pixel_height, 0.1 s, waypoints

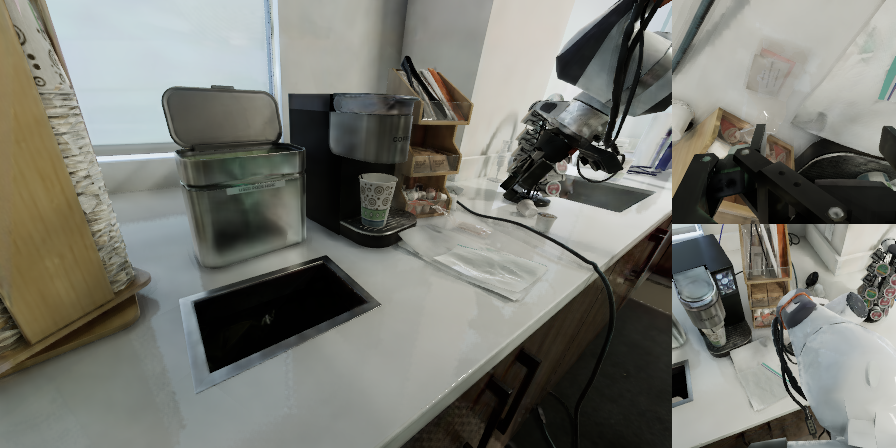R 412 190 622, -45 87 21, -44 -1 -90, 88. Camera 316, 2 42 91, 100 -4 0

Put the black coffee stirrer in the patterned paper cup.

R503193125501500500501
